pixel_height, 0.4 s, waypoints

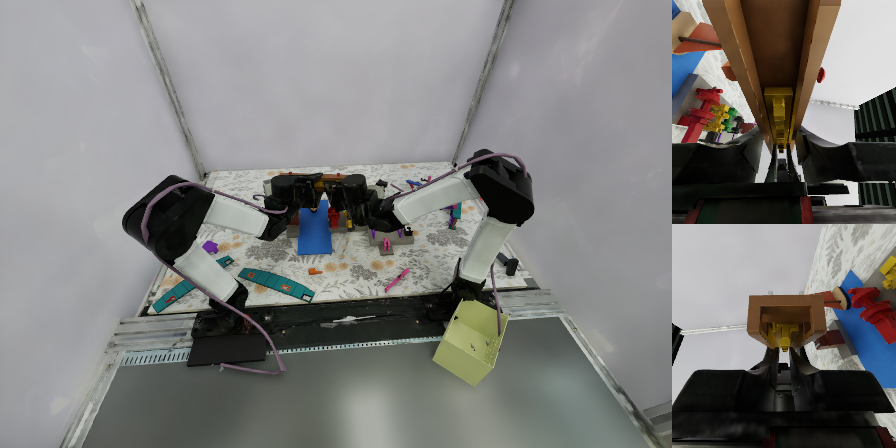R -19 490 687, -27 16 95, 7 99 -14, 16. L -55 500 715, 27 12 96, -7 -99 14, 48. Camera 707, 0 69 73, 100 0 0

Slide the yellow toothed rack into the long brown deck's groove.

R334194215499498497499 L318183206500500500457
